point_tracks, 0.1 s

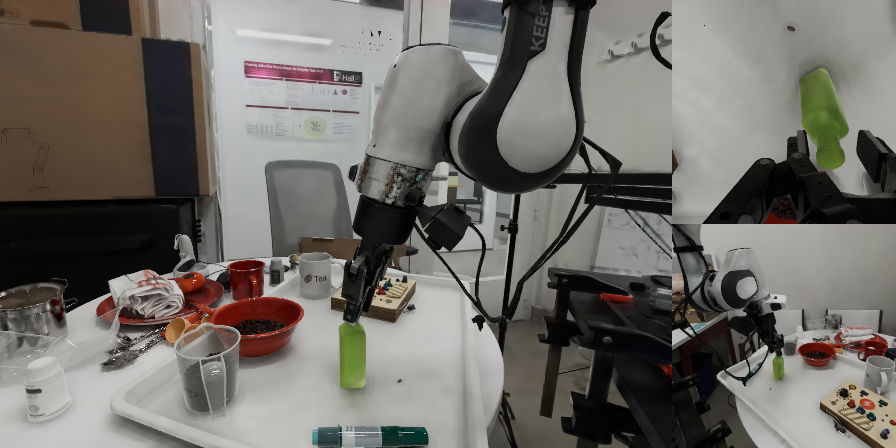R 31 123 463, -22 94 28, -44 16 -88, 39. Camera 322, 1 -98 -18
0: (378.6, 231.7, 0.430)
1: (364.9, 302.0, 0.489)
2: (349.0, 318.4, 0.437)

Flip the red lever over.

0: (376.9, 231.6, 0.431)
1: (363.5, 301.7, 0.491)
2: (347.3, 318.1, 0.438)
